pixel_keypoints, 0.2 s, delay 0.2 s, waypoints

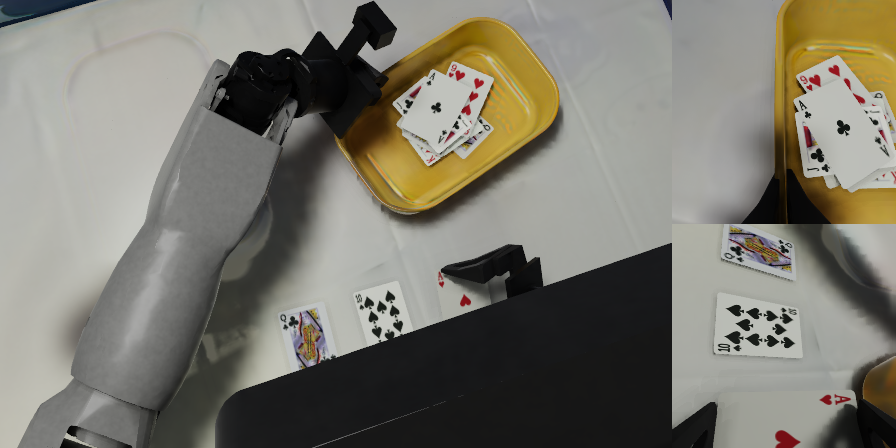R 138 91 935, -75 -3 66, -19 -94 -27, 85. L 49 -170 992, 64 -18 75, 56 77 -29, 4. Camera 990, 0 -22 -97

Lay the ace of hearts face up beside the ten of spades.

R720643510627684508615562509 L474297500545297501536279500
